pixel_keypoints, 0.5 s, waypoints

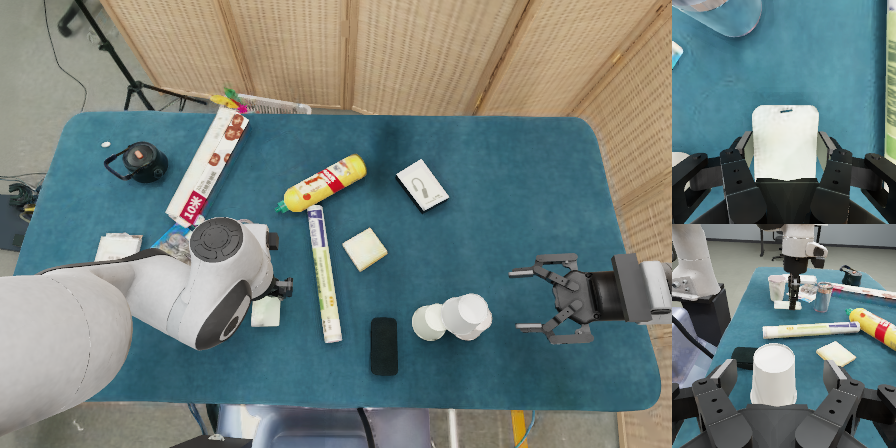R 303 126 650, -91 13 40, 1 -94 34, 76. L -147 148 817, 3 39 92, 100 -1 -3, 54. Camera 865, 0 -37 -93

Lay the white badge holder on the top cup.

R822605457738663453724570465 L462565304487593334451592333
